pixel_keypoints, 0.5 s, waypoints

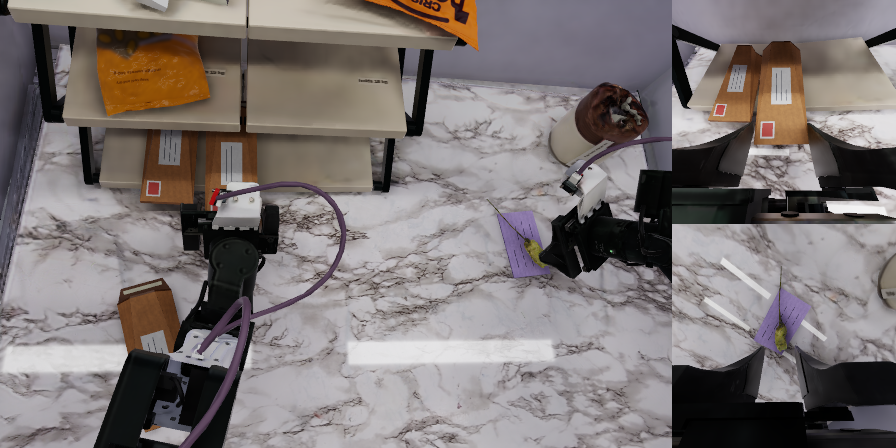R 359 32 897, -49 -14 86, 76 -56 34, 47. L -159 -23 837, -10 -82 56, 98 1 19, 80. Camera 858, 15 -35 -92

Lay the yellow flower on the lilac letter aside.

R787550500704548499731511501 L397576494428471487370469493
